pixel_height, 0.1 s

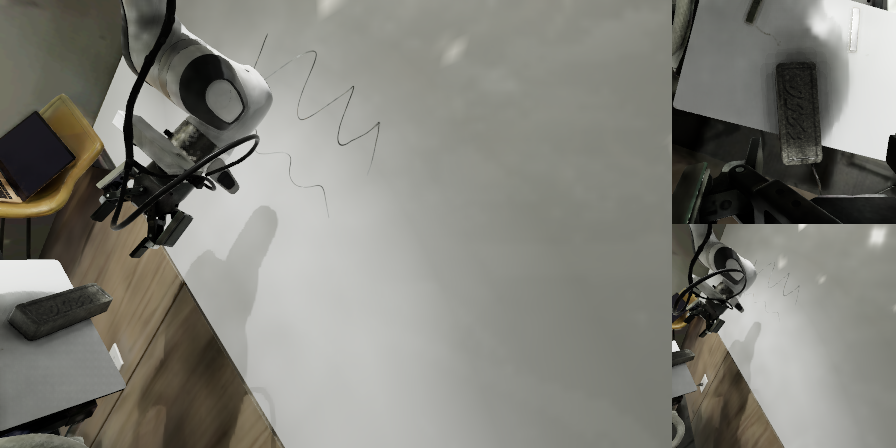R -202 335 489, -16 94 -32, -95 -5 32, 89. Camera 537, 16 24 96, 84 -55 0

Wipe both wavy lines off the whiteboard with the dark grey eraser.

R116249181494497499500
